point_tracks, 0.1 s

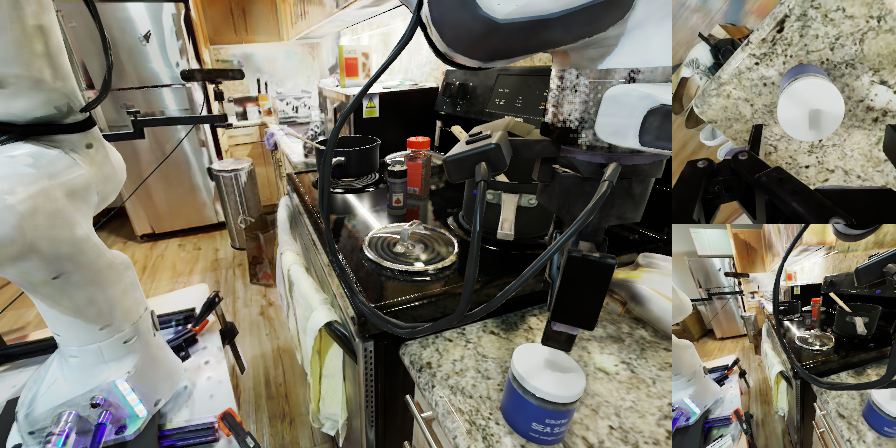R 211 89 315, 5 90 42, 50 -39 77, 85. Camera 307, -6 -90 -44
0: (589.0, 199.4, 0.264)
1: (556.1, 353.8, 0.274)
2: (553.6, 286.6, 0.355)

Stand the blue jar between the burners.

0: (587.3, 226.6, 0.270)
1: (555.7, 375.8, 0.282)
2: (553.1, 304.7, 0.362)
